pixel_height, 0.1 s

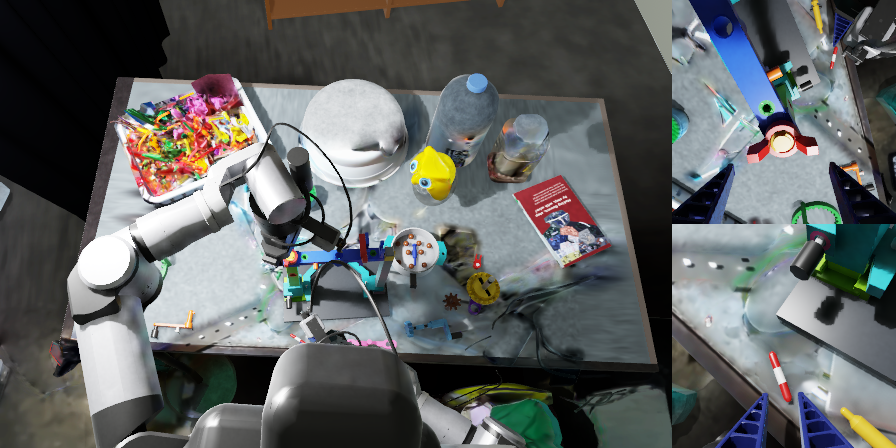R -48 1284 254, -51 74 44, 77 16 62, 23. L -78 1006 389, 8 100 -4, -36 -1 -93, 70. Camera 1326, 2 91 40, 100 -2 0

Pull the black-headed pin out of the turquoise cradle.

R307341041499512515501 L288247324500500500501
